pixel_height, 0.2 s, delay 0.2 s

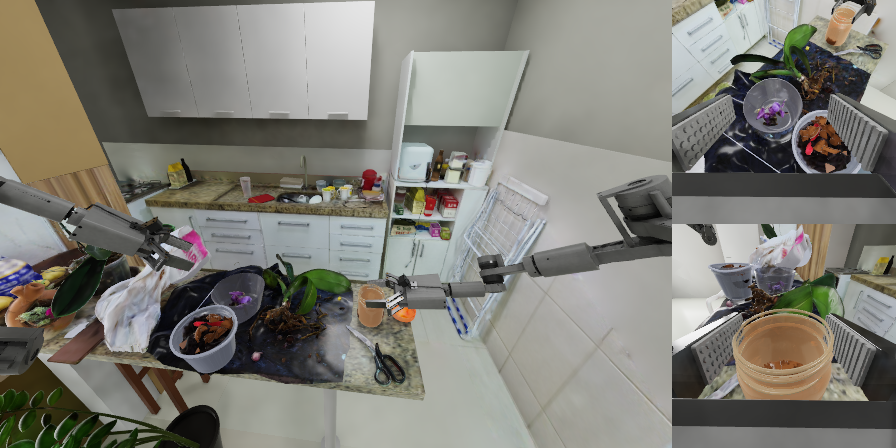R 99 487 492, -96 22 17, 17 -1 99, 69. L -351 333 454, 61 71 37, 51 1 -86, 79. Base. Camera 594, 0 47 88, 100 -1 0

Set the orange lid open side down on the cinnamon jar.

R370293104500500500489 L190257262500500500501 B500500500
